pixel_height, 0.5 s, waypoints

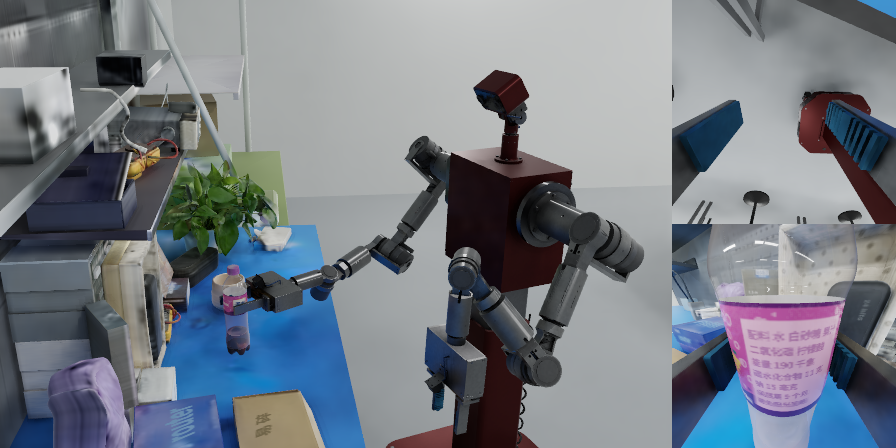R -258 781 1560, -79 0 -61, -61 -1 79, 58. L 225 833 1178, -3 100 -1, -40 0 92, 74. Base. Camera 954, 0 34 94, 100 0 0

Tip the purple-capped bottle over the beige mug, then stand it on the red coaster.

R227295188483507490459 L449415121 B500500500
